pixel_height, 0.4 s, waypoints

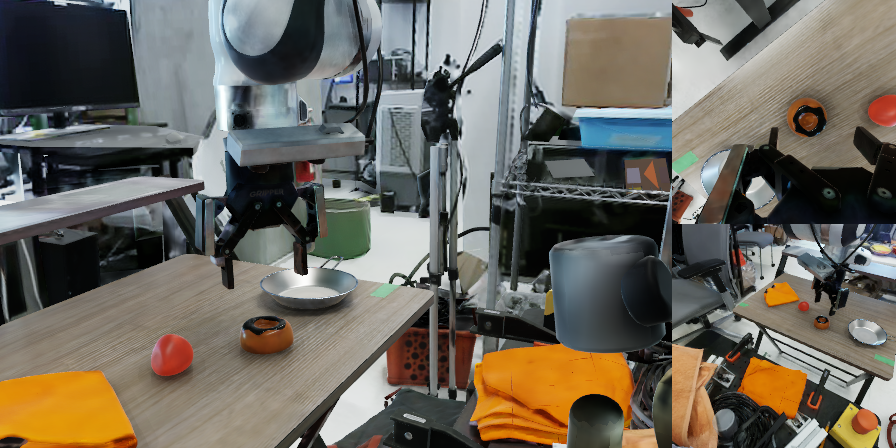R -79 238 718, 2 100 -1, -87 2 -49, 85. Camera 320, 0 23 97, 100 0 0

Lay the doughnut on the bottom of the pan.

R269332017501500503500
